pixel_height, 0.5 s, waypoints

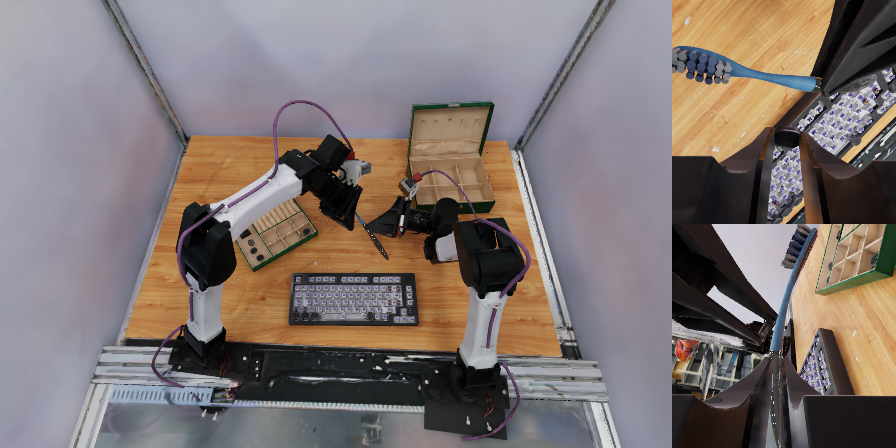R 67 821 483, -97 -4 22, 3 95 31, 9. L 12 804 481, 54 84 5, 68 -40 -62, 19. Camera 954, -2 86 51, 100 3 0

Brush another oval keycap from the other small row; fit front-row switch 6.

R395223133497514499491 L359238145519518505481
